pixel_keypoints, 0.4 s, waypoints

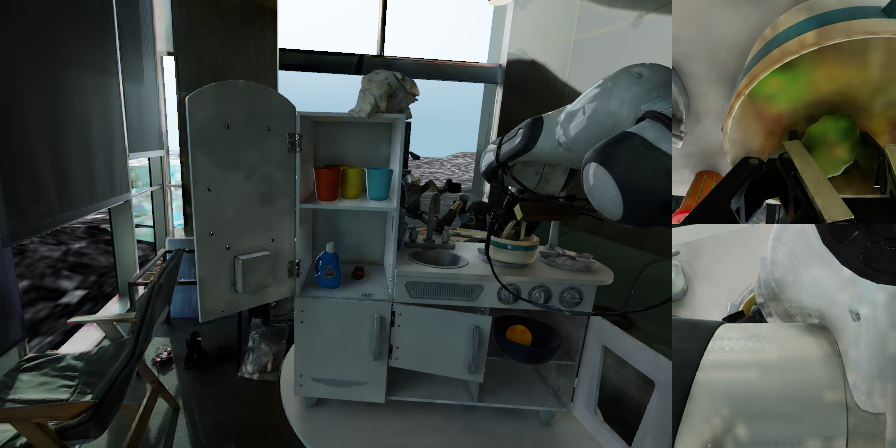R 456 54 993, -4 80 60, -100 0 -7, 47. Camera 318, 3 -97 -23

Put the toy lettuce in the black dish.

R682478498680533500653532498
